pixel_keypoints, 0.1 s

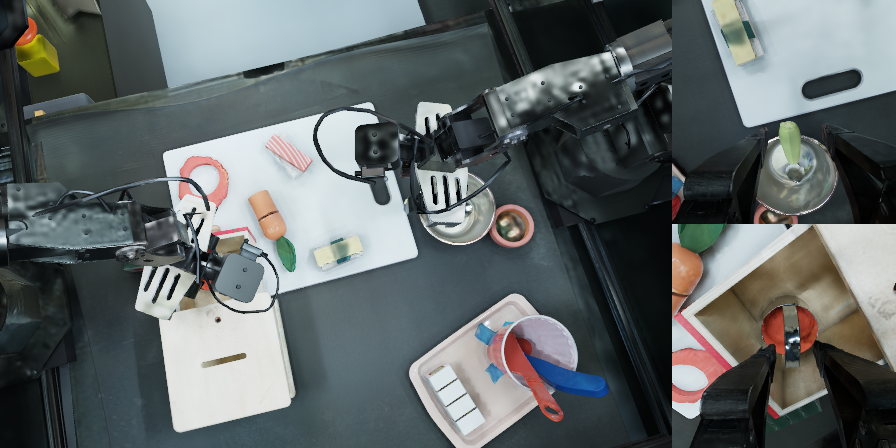R -187 63 680, 9 27 96, -34 91 -22, 29. L 99 -45 668, -30 25 92, -4 -97 25, 41. Camera 769, 1 -22 -97

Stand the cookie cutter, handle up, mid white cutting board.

R332540500375541501360593499 L636404508583419506590486506
